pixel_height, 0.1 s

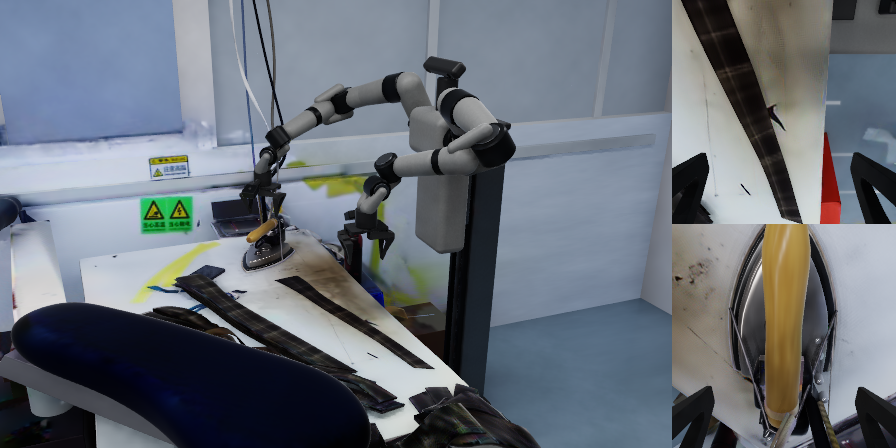R -232 678 1968, -2 100 -3, -95 -1 32, 89. L 78 672 1581, 1 100 1, 94 -1 34, 90. Camera 837, 0 34 94, 100 0 0

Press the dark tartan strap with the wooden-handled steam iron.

R265212156503503499500 L366258165500500500499
